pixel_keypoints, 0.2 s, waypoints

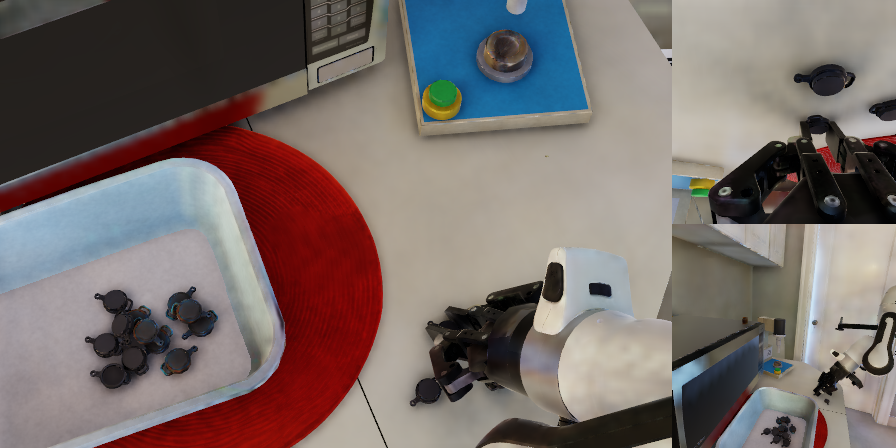R 105 96 1013, -44 -6 90, -73 61 -32, 22. Camera 954, 0 -47 -88

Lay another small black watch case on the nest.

R691684498627638498602671500
